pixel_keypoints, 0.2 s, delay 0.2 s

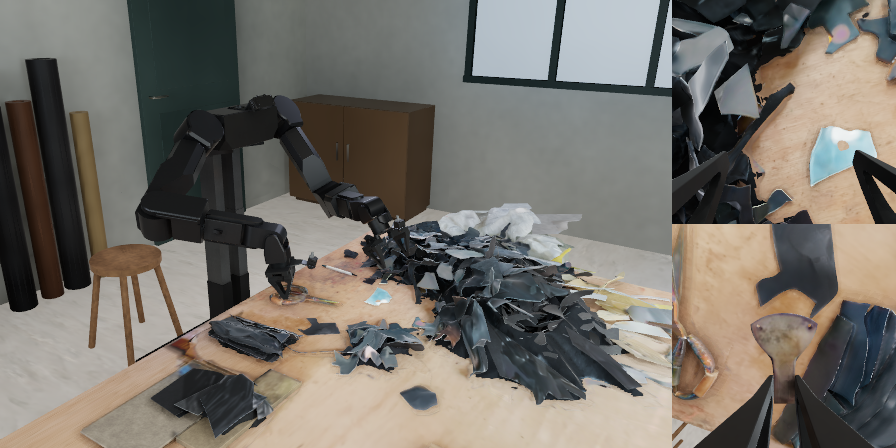R -140 194 1642, 14 93 32, -10 34 -93, 17. L 179 106 1799, 42 91 -4, -77 33 -55, 99. Camera 835, 0 -94 -34

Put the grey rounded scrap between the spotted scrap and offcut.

R442545500451601498449607502 L568470513582526504599510512
